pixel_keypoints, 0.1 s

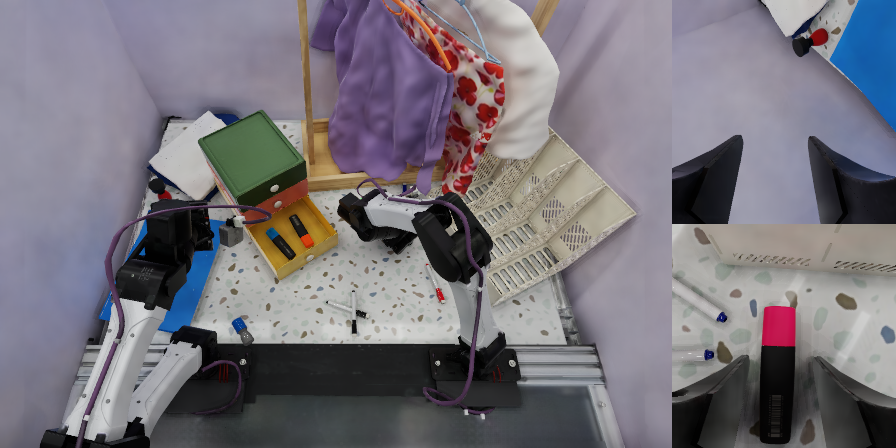R 187 24 1074, 71 -6 71, 50 75 -43, 55. L -342 -19 820, -20 -45 87, -2 89 46, 55. Camera 968, 0 -49 -87

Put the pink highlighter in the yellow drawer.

R541518498560494500578530496 L324529500338512502332459498
